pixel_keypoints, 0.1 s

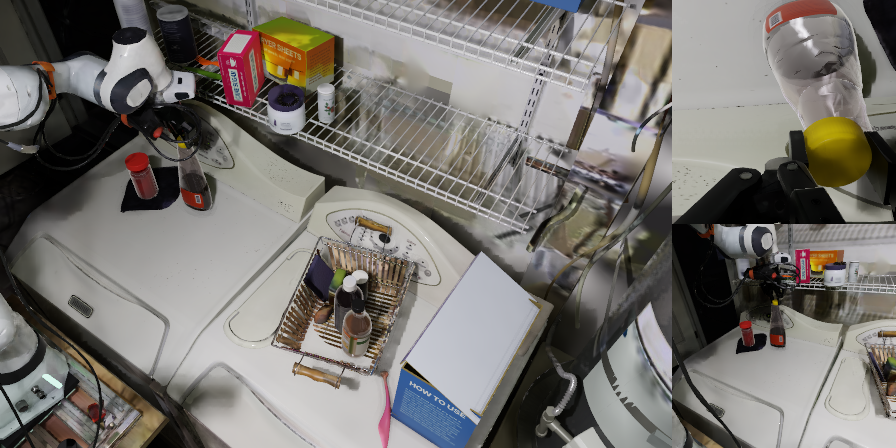R -395 -217 1422, 9 52 85, -79 -49 38, 36. Camera 1210, 0 -64 -77

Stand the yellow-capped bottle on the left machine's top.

R335324502356374507351369497
